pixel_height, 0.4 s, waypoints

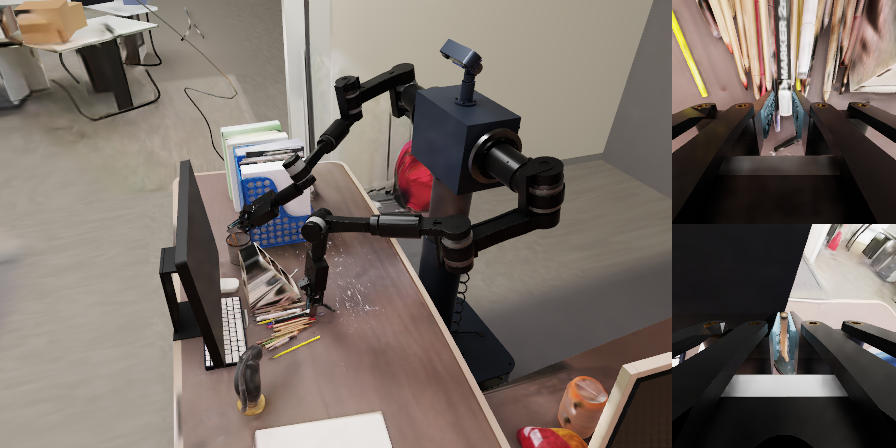R -359 987 1416, -78 61 14, -2 -25 97, 7. L -79 1129 1165, -12 99 -4, -35 -1 94, 20. Camera 1154, 0 56 83, 100 0 0

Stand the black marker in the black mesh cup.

R234233142500501500495 L311309025500500500488
